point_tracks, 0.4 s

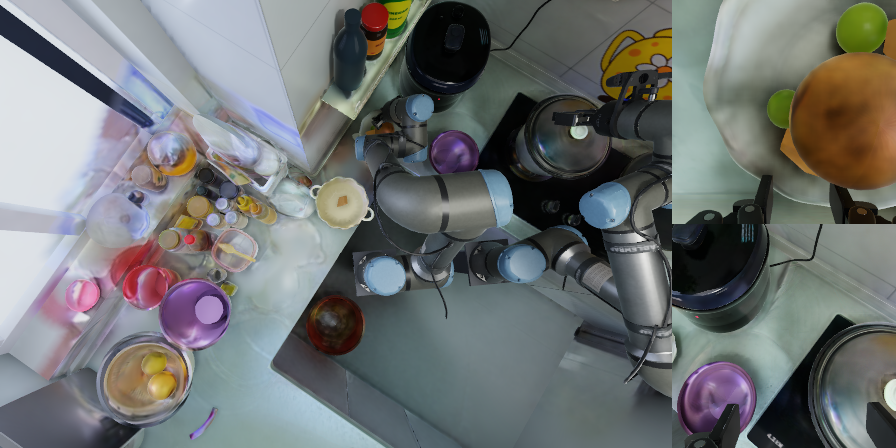R 597 -278 804, -4 -39 92, 100 -9 0, 88. L 162 -410 1190, -26 -23 94, -66 75 1, 43. Camera 1202, 0 -10 -100
0: (611.2, 118.3, 0.694)
1: (550.4, 116.4, 0.804)
2: (592.5, 112.6, 0.804)
10: (392.8, 111.7, 1.078)
11: (373.7, 121.2, 1.190)
12: (384.8, 108.6, 1.190)

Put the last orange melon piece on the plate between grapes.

10: (396.0, 122.0, 1.002)
11: (375.0, 129.5, 1.114)
12: (389.6, 120.3, 1.118)
